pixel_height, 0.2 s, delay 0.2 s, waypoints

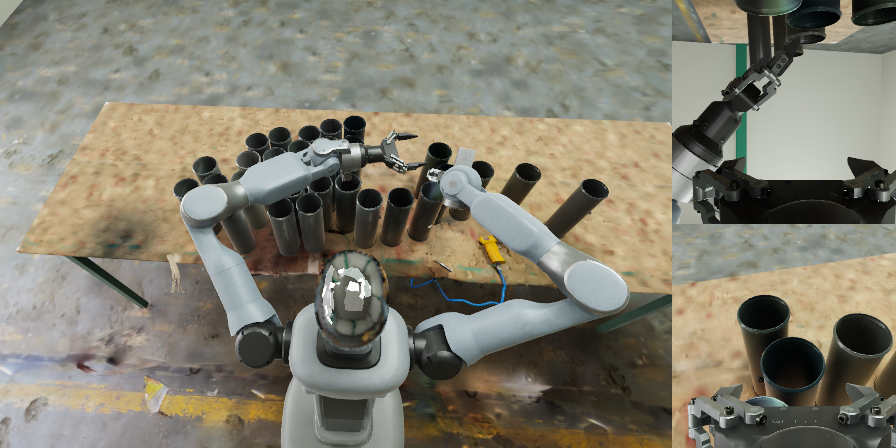R 364 905 739, 21 72 66, 95 0 -30, 102. L 248 766 731, 99 2 15, -14 -5 99, 103. Camera 1224, -1 85 53, 100 1 0

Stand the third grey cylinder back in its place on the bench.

done
